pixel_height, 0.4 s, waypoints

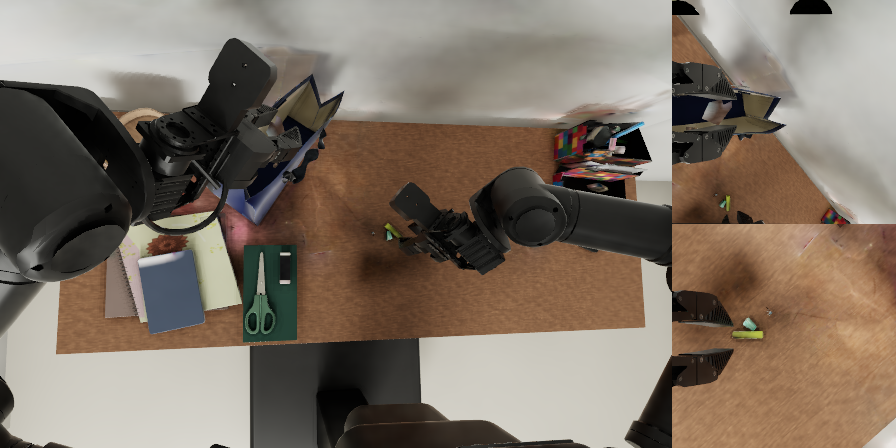R 287 792 37, -4 100 4, 65 0 76, 28. L 3 545 182, 37 82 44, 77 0 -64, 33. Camera 848, 15 99 8, 99 -16 0

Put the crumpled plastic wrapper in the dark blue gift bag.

R403237015499500500499 L279130291499500500467
